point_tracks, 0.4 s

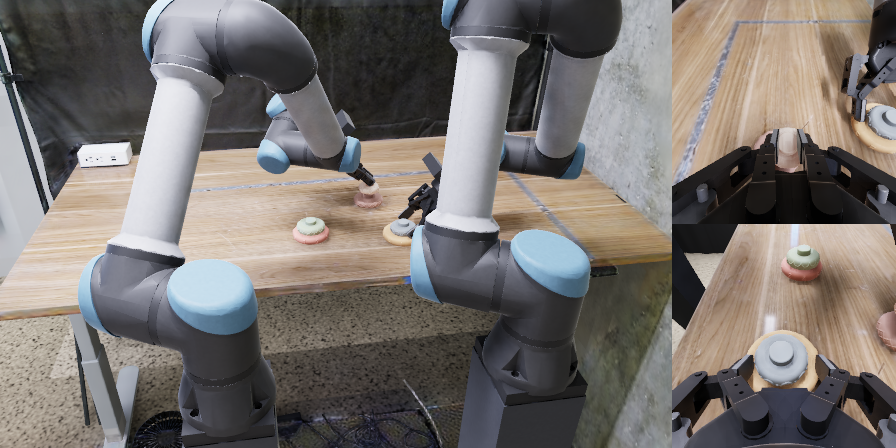R 166 5 1325, -69 66 28, -14 -51 85, 72. L 77 -119 1425, 71 55 45, 15 51 -85, 20. Camera 713, -1 -86 -51
0: (445.6, 191.1, 1.291)
1: (412.2, 236.4, 1.287)
2: (402.4, 216.1, 1.364)
10: (332.7, 147.7, 1.371)
11: (368.1, 180.2, 1.408)
12: (365.1, 173.3, 1.442)

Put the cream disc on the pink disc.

10: (329.1, 148.7, 1.389)
11: (363.4, 179.1, 1.435)
12: (361.9, 175.7, 1.452)
